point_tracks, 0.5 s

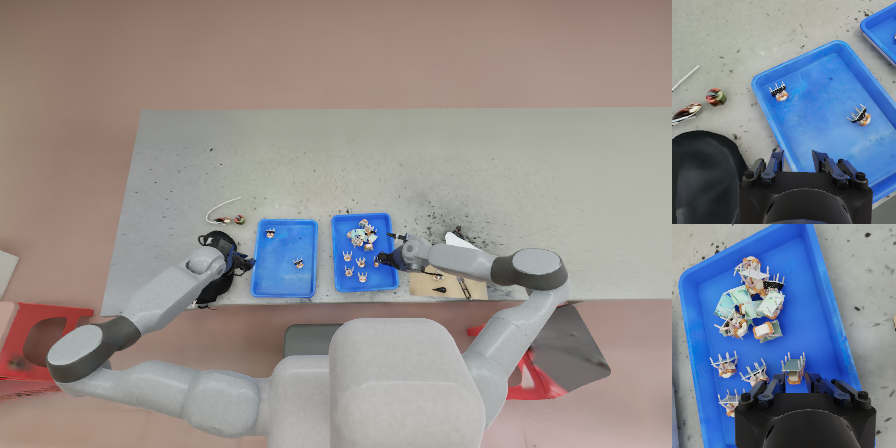R 170 149 1347, -30 19 94, 93 28 24, 27. L -313 127 1251, 19 2 98, 88 43 -18, 39. Camera 1336, 0 -40 -92
0: (392.9, 259.0, 1.235)
1: (373.6, 260.3, 1.342)
2: (384.3, 263.3, 1.353)
10: (234.6, 261.8, 1.133)
11: (257.3, 262.4, 1.245)
12: (243.8, 255.1, 1.256)

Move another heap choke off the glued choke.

0: (395.6, 254.7, 1.199)
1: (375.9, 255.9, 1.307)
2: (387.4, 259.3, 1.318)
10: (234.6, 261.8, 1.133)
11: (257.4, 262.5, 1.245)
12: (243.7, 255.1, 1.256)
